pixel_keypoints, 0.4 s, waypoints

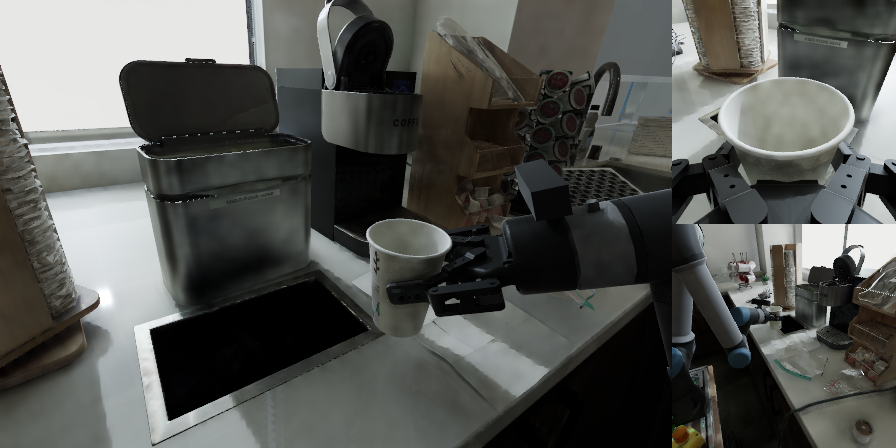R 76 54 378, -89 20 41, 32 -38 87, 74. Camera 325, 3 -91 -41

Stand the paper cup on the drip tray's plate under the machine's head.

R664533534540571599571524564
